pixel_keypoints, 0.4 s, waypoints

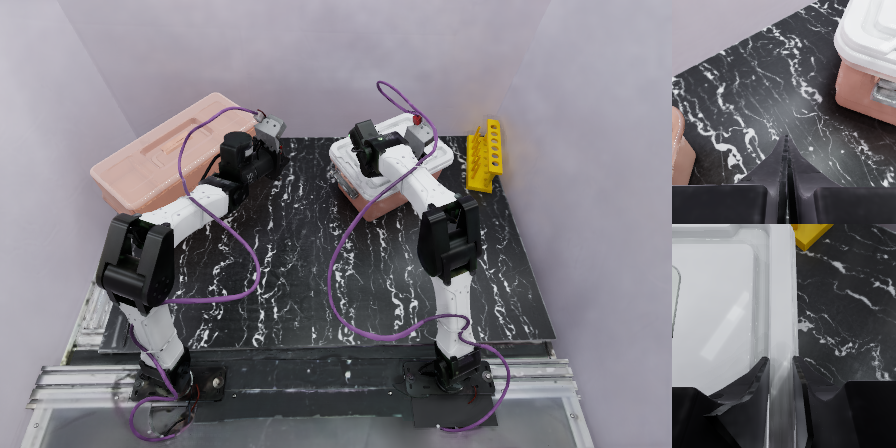R 205 -136 954, 76 -15 63, 53 71 -46, 18. L -130 -171 954, 53 -52 67, 83 47 -29, 0. Camera 897, 2 -54 -84

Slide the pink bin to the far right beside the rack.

R549427508576420506581428513 L421432500455406500449401500
